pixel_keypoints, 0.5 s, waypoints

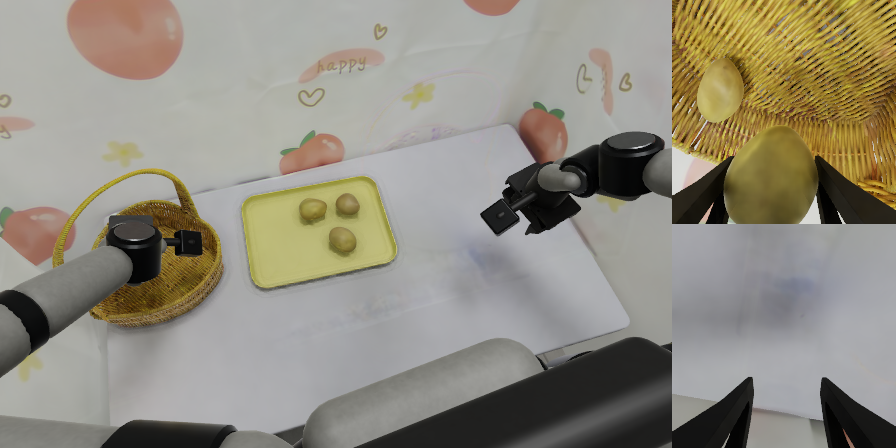R 324 -7 756, 0 46 89, -49 -77 40, 43. L -366 61 774, -42 30 86, 14 95 -27, 48. Camera 822, 0 -47 -88

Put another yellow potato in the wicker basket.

R714439499697517498671473501 L298538590292592568294556570
